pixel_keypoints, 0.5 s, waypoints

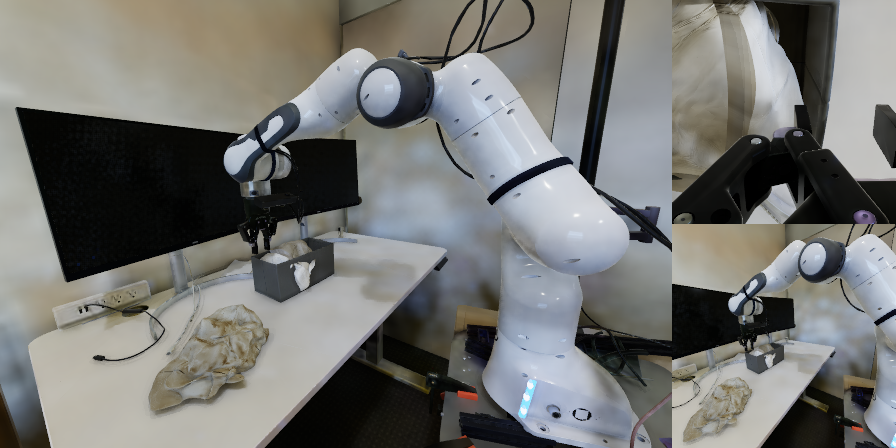R -240 78 834, 3 97 22, -59 20 -79, 43. Camera 430, -3 -97 -22

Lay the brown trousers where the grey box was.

R400476308417535338394550289
